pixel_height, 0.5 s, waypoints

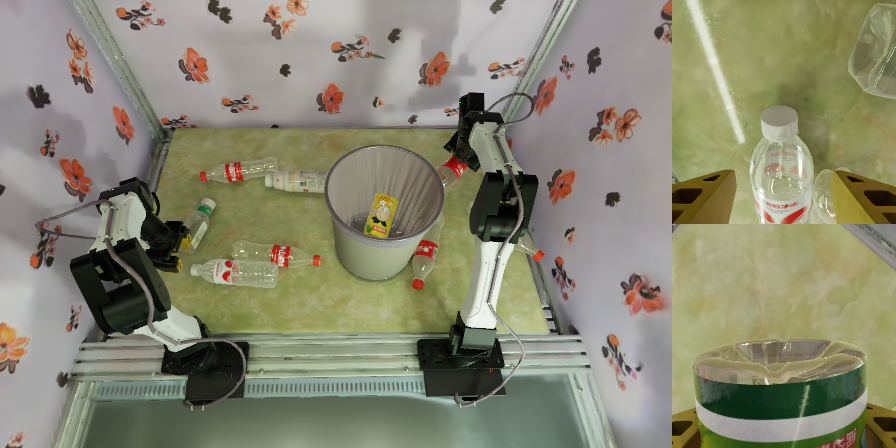R 375 822 713, 25 89 37, 71 9 -70, 58. L -384 838 403, 16 99 -1, 11 -1 99, 50. Camera 942, 0 86 51, 100 0 0

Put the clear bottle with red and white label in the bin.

R465156123501500500494 L183258106498500498499
